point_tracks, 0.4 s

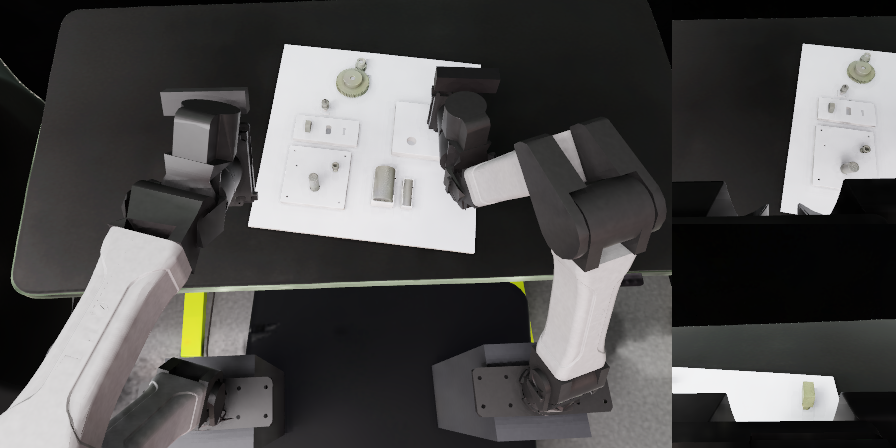R 203 -230 885, 8 -83 55, 100 6 -6, 26. L -144 -62 690, -3 -41 91, 100 -3 2, 25. Camera 786, 0 -35 -94
0: (451.2, 145.9, 0.819)
1: (435.1, 96.3, 0.886)
2: (460.6, 97.3, 0.884)
10: (217.9, 213.1, 0.581)
11: (249.9, 179.5, 0.691)
12: (217.9, 180.3, 0.690)

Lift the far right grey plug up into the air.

0: (458.5, 149.9, 0.814)
1: (444.4, 96.7, 0.876)
2: (470.2, 98.9, 0.874)
10: (217.9, 213.0, 0.581)
11: (249.9, 179.4, 0.691)
12: (217.8, 180.1, 0.690)
